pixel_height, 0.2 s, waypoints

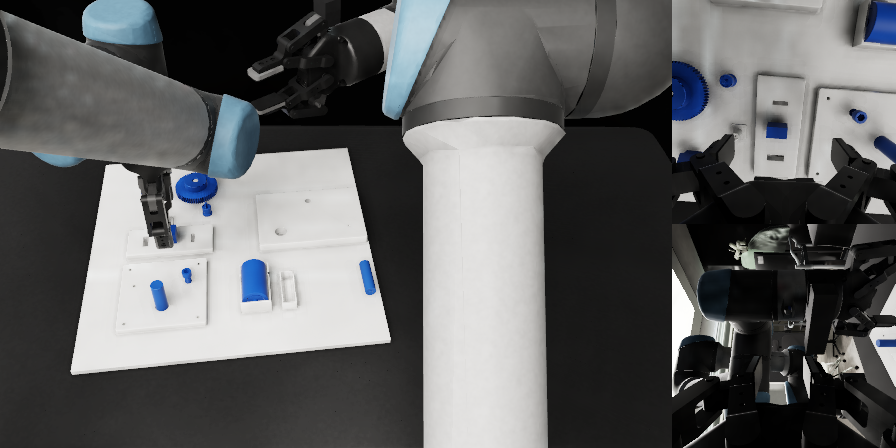R -78 450 687, -78 0 -62, 0 100 0, 38. L -221 637 654, -1 100 0, 17 0 -99, 85. Camera 697, 1 70 71, 100 -1 0

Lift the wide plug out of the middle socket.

R266088246500500500499 L168224042500505499500
